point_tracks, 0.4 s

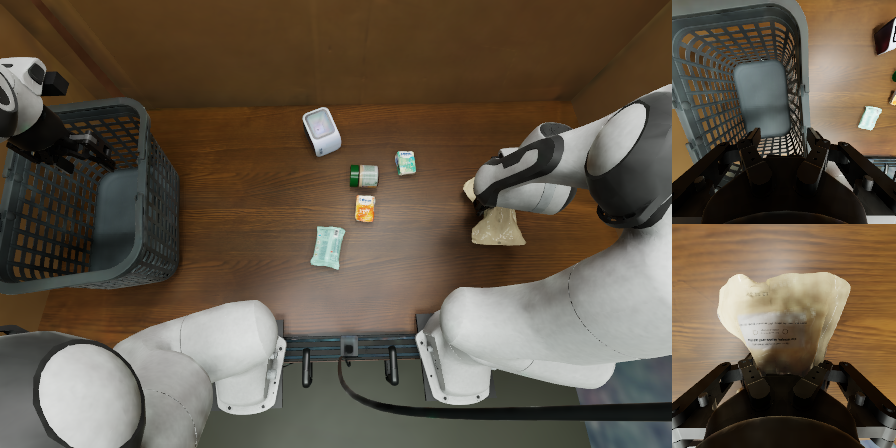R 451 -36 928, 4 44 90, 100 -4 -3, 71. L -478 -111 625, 0 34 94, 100 -4 1, 72. Camera 907, 0 -33 -94
0: (511.7, 189.0, 0.820)
1: (477.1, 212.1, 0.929)
2: (509.2, 210.7, 0.927)
10: (34.1, 128.0, 0.512)
11: (112.6, 165.6, 0.625)
12: (64.8, 167.4, 0.624)

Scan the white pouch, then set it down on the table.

0: (509.9, 190.3, 0.846)
1: (476.9, 213.2, 0.954)
2: (508.2, 211.4, 0.951)
10: (34.2, 128.1, 0.512)
11: (112.6, 165.7, 0.625)
12: (64.9, 167.5, 0.624)
